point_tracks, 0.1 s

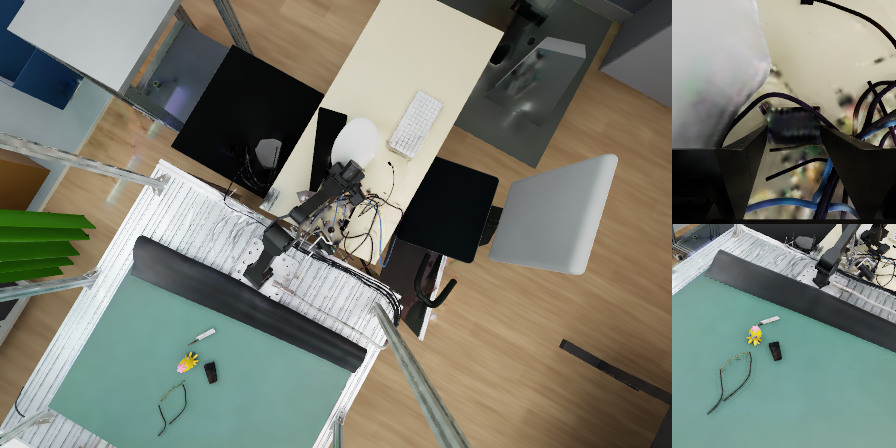R 70 -176 992, 35 -24 91, 58 81 -1, 56. Camera 969, 0 -4 -100
0: (343.3, 185.6, 0.884)
1: (347.1, 176.0, 0.993)
2: (357.3, 190.4, 0.992)

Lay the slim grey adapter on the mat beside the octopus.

0: (343.0, 185.2, 0.875)
1: (349.7, 179.7, 0.984)
2: (354.4, 186.3, 0.984)
